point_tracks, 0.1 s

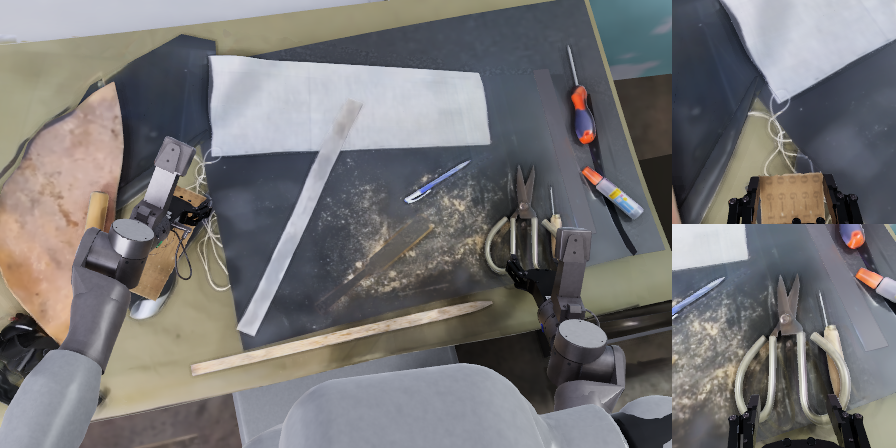R 339 67 1251, 0 -45 89, 99 9 5, 63. L -257 -45 1264, 18 -33 93, 91 40 -4, 60. Camera 1301, 0 -22 -97
0: (553.0, 302.0, 1.145)
1: (510.5, 261.2, 1.249)
2: (557.9, 265.5, 1.254)
10: (159.1, 219.9, 1.153)
11: (208.3, 207.0, 1.263)
12: (166.6, 188.4, 1.266)

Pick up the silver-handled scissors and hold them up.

0: (545.0, 286.1, 1.180)
1: (504.3, 247.6, 1.284)
2: (550.4, 251.6, 1.288)
10: (163.2, 222.7, 1.176)
11: (207.7, 208.3, 1.285)
12: (173.8, 193.1, 1.288)
